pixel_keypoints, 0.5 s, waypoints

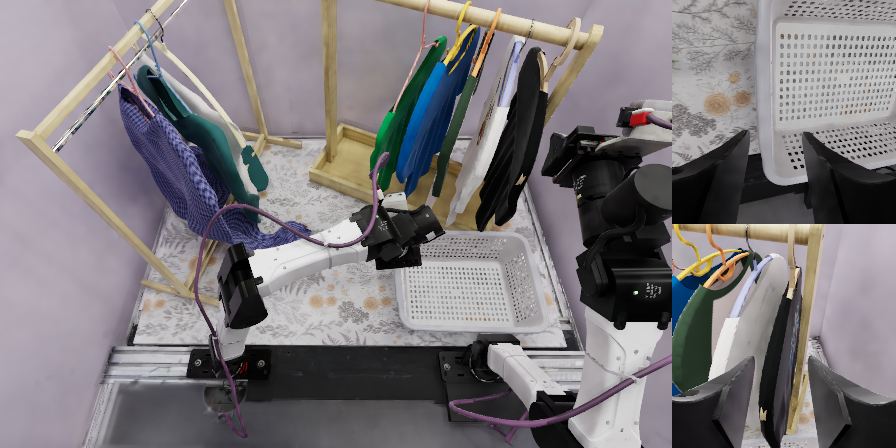R 368 -133 573, 15 -89 44, 99 12 -9, 44. L 145 81 845, 24 5 97, 96 -13 -23, 44. Camera 961, -1 -52 -85

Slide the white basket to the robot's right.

R747472499713369500760375499 L558554497574550499549553497
